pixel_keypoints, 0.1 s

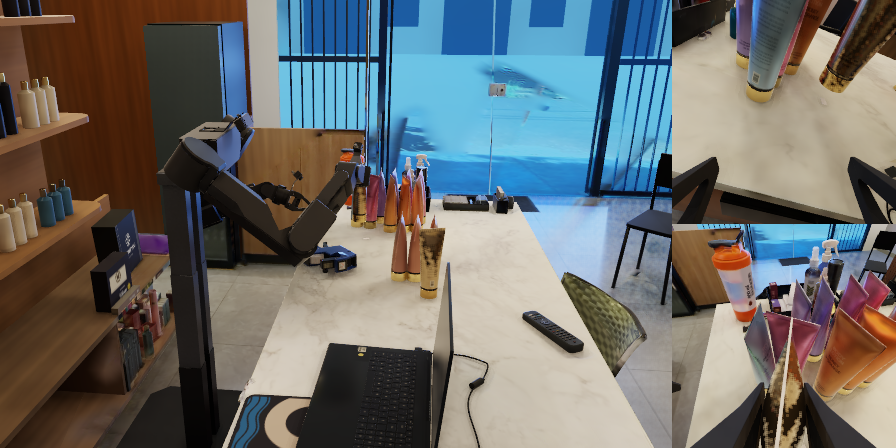R 84 -152 2024, 28 7 96, 95 11 -28, 30. L -87 -57 2143, 92 38 6, 4 4 -100, 100. Camera 759, 0 -94 -34

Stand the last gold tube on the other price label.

R518422494524429493530429497 L445457500
